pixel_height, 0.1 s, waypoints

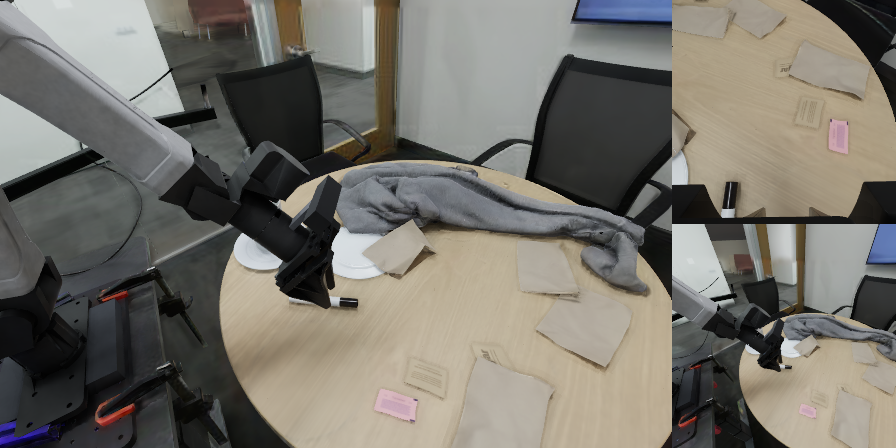R -51 404 336, 70 70 -14, -14 -6 -99, 37. Camera 535, -5 62 78, 100 8 0

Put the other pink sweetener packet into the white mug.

R357324115504513475501
